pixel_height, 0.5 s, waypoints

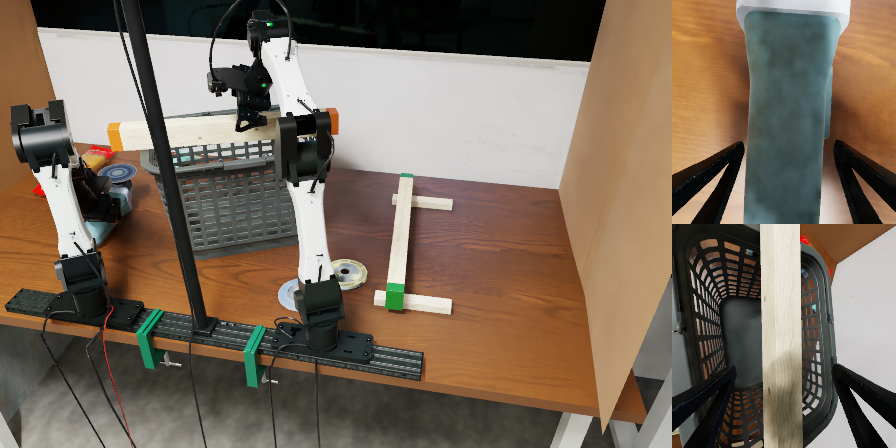R -216 492 1177, -51 78 37, -16 -50 85, 95. L -609 818 1217, 5 88 47, 100 -2 -7, 85. Camera 853, 0 56 83, 100 -1 0

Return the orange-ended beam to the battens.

R233117343493499499501 L101216051500501500501
